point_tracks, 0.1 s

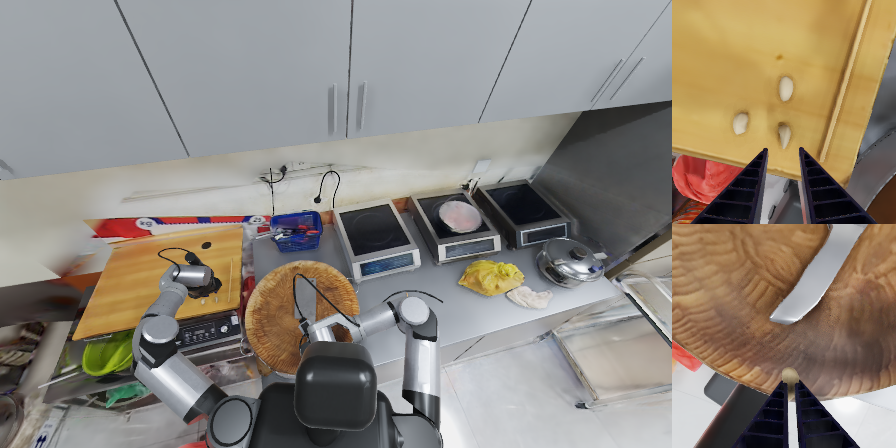R -65 475 993, -16 46 87, 81 -44 38, 9. L -534 297 1155, -15 41 90, 89 -34 30, 30. Camera 1239, 1 -66 -75
0: (322.3, 351.1, 0.888)
1: (315.2, 355.1, 0.988)
2: (321.7, 350.3, 0.999)
10: (203.2, 287.8, 1.047)
11: (217.6, 290.9, 1.162)
12: (205.5, 295.8, 1.147)

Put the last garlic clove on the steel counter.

0: (337.0, 342.2, 0.907)
1: (329.6, 346.4, 1.008)
2: (334.0, 343.2, 1.016)
10: (203.3, 287.7, 1.047)
11: (217.7, 290.9, 1.162)
12: (205.4, 295.8, 1.147)
